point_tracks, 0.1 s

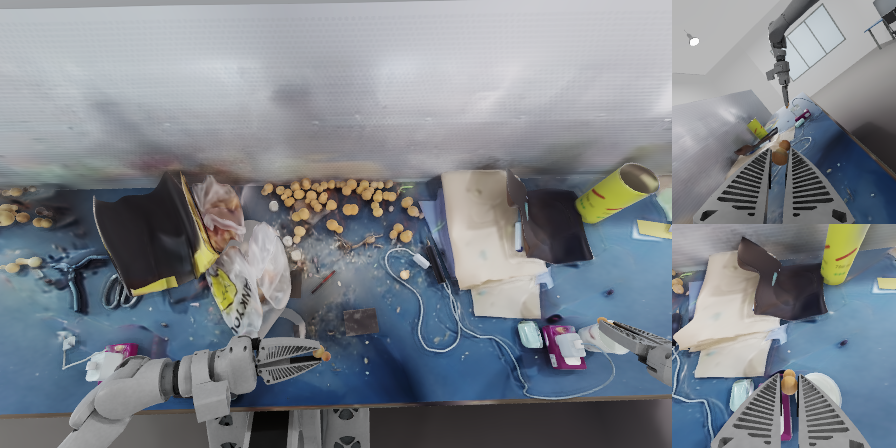R 575 215 624, 1 -8 100, 100 9 0, 21. L -45 253 588, 98 -11 16, 7 97 24, 21. Base. Camera 786, 0 -43 -90
0: (677.7, 358.2, 0.505)
1: (602.7, 326.8, 0.624)
2: (622.5, 328.5, 0.624)
10: (250.4, 364.6, 0.569)
11: (314.2, 362.1, 0.593)
12: (312.3, 343.9, 0.583)
base: (0.000, 0.000, 0.000)

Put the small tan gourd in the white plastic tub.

0: (689.7, 363.6, 0.502)
1: (616.6, 333.3, 0.623)
2: (637.1, 337.6, 0.620)
10: (266.1, 355.5, 0.579)
11: (328.5, 355.2, 0.599)
12: (327.2, 338.3, 0.587)
